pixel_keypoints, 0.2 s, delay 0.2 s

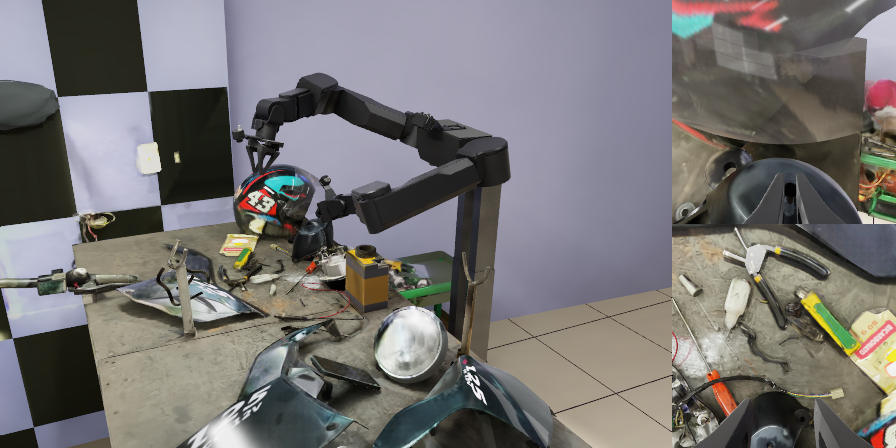R -219 -153 1823, -21 97 16, -66 -26 70, 30. L -55 -33 2074, -56 18 81, 77 -27 59, 5. Camera 784, 0 -94 -34

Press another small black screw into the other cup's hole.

R432357500428422502420417498 L505476500486487499482488502
